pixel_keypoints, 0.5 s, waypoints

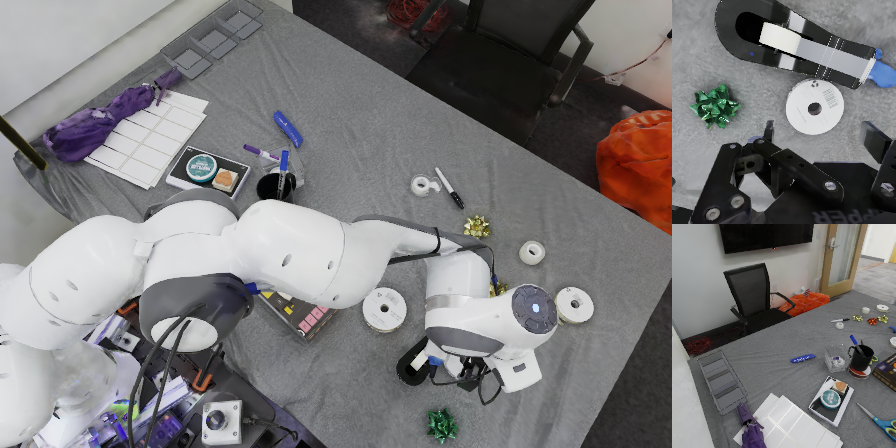R 270 270 939, -1 45 89, 44 -80 41, 88. Camera 1052, 0 -45 -89

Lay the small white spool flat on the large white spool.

R648683539623738535640667534
